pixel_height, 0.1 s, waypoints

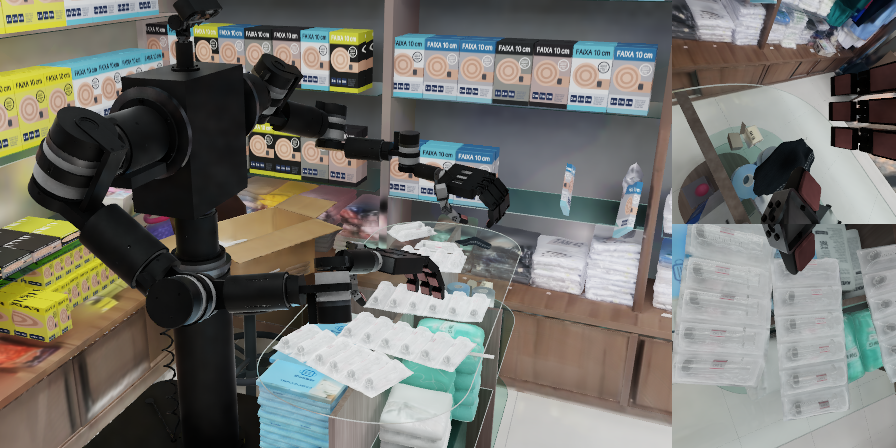R 99 768 1563, -33 53 78, 87 50 3, 117, tips -37 84 168, 69 208 225, 69 236 200, 64 257 170. L 448 792 2207, -3 66 -75, -100 -4 1, 65, tips -23 -98 158, -17 -162 173, -24 -186 151, -25 -204 122. Camera 873, 0 34 94, 100 0 0

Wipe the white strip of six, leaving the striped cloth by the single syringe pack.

R395303085500507500500t499500499i502500500m500500500r500500500 L476220081500500500499t500500500i501500500m500500500r500500500
